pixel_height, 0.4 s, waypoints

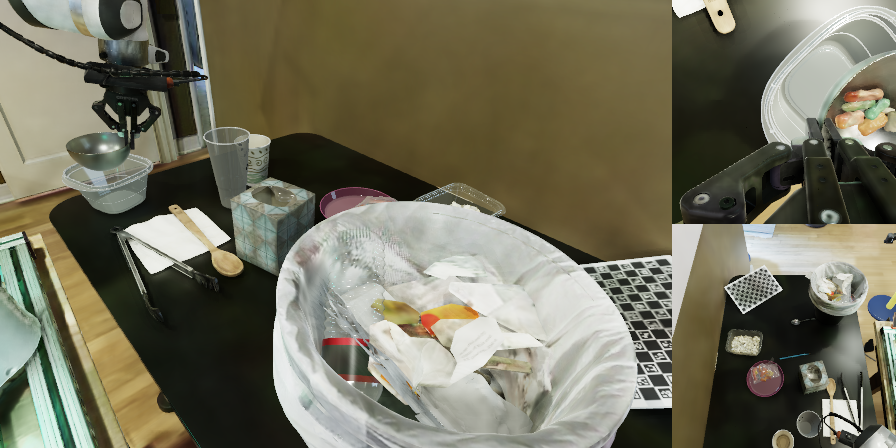R -438 355 814, -16 99 -6, -93 -17 -34, 3. Camera 498, 3 56 83, 100 -5 0

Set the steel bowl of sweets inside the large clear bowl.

R136168081500502500497
